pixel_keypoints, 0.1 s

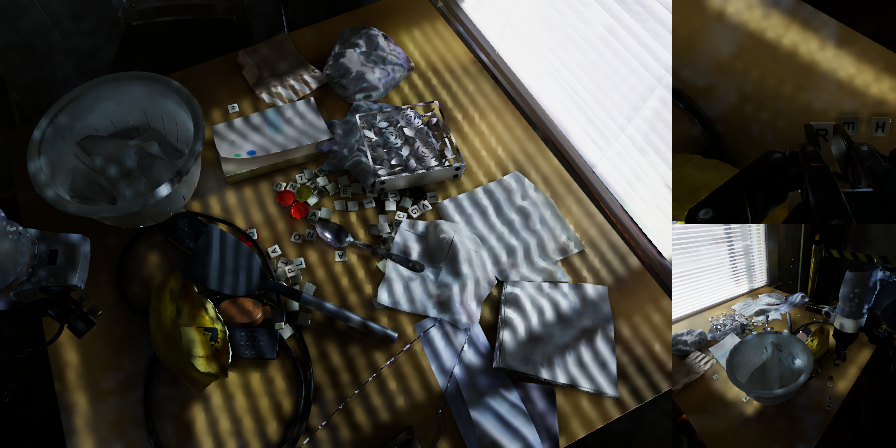R -364 138 735, 2 47 88, -79 -53 31, 18. Camera 768, -3 -46 -89

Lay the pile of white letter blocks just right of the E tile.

R222603551267649549259637541
